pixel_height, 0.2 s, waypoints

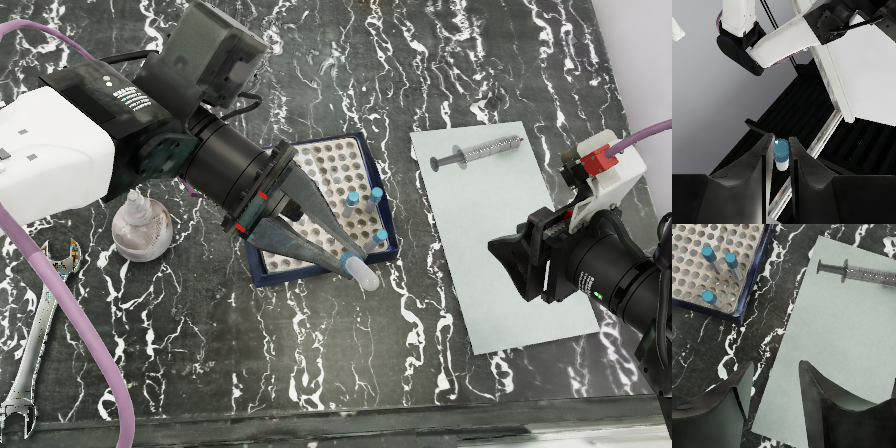R 263 538 241, -45 51 74, 86 0 52, 36. L 67 407 157, 83 11 -54, 53 -43 73, 14. Camera 703, 13 90 41, 99 -14 0

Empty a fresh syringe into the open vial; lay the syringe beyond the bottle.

R513235165499499500499 L339246272529493505486
